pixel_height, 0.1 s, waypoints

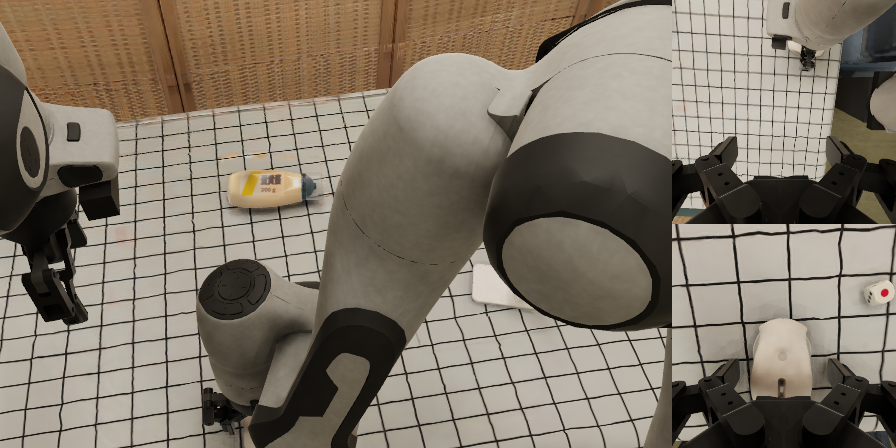R -91 873 341, 1 100 0, 99 -1 12, 85. L -257 570 370, 3 100 0, 23 -1 -97, 85. Camera 892, 0 79 61, 100 0 0

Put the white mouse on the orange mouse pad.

R265423016500503500500
